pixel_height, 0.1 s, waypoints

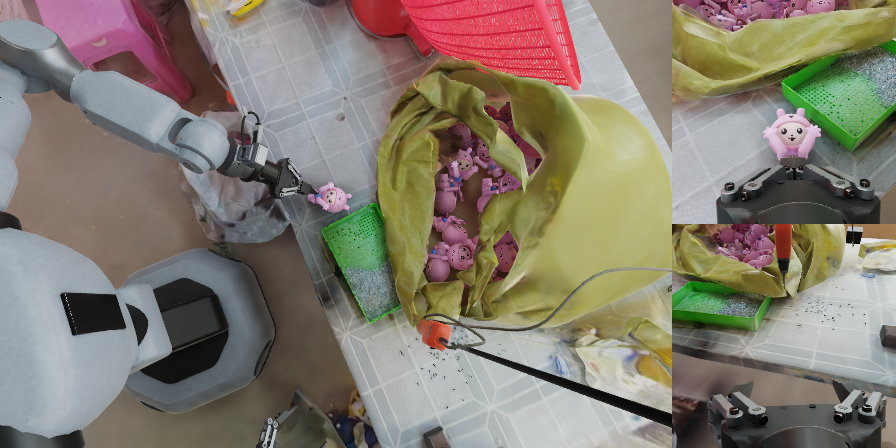R -51 952 -244, 63 58 52, 63 1 -78, 90. L -49 1001 251, 69 70 -15, -21 0 -98, 0. Camera 1054, 0 98 18, 100 0 0

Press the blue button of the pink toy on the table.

L316195045499499499500
